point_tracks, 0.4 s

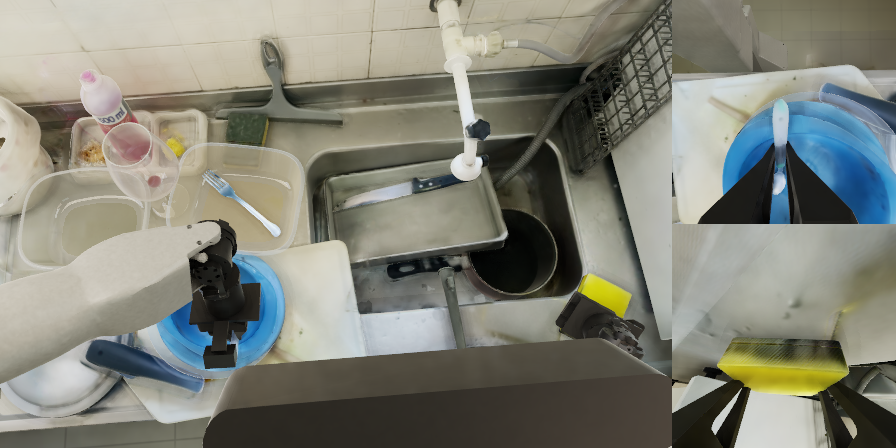R 454 160 991, 31 -12 94, -85 -48 22, 73. L -163 177 912, 2 67 74, -100 5 -2, 12. Camera 1012, 0 -30 -95
0: (604.1, 336.2, 0.878)
1: (620.2, 329.2, 0.981)
2: (570.0, 301.8, 1.001)
10: (222.2, 290.3, 0.823)
11: (225.2, 334.4, 0.912)
12: (244.8, 333.2, 0.912)

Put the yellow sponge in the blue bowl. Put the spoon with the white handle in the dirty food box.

0: (608.2, 334.6, 0.853)
1: (622.2, 328.4, 0.956)
2: (576.6, 299.7, 0.975)
10: (219.5, 293.7, 0.788)
11: (226.6, 331.4, 0.885)
12: (239.4, 330.7, 0.885)
